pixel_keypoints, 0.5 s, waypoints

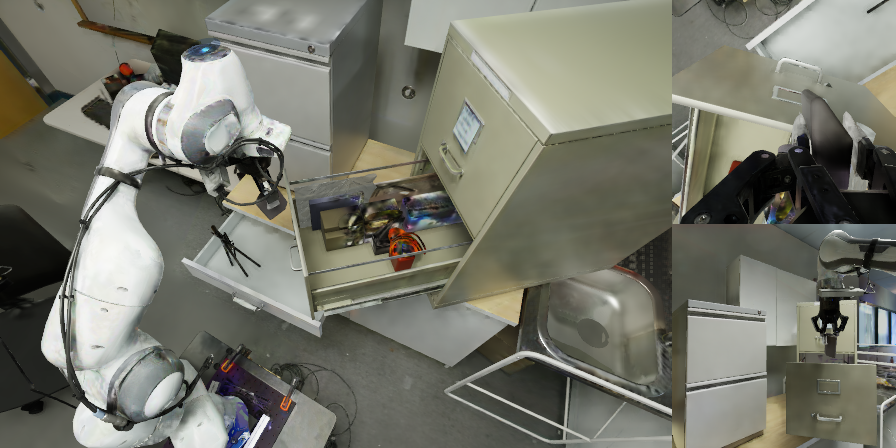R -154 -56 771, 11 54 83, -48 -71 53, 27. Camera 1116, 0 -57 -82

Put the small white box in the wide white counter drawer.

R411473758425517731422510711
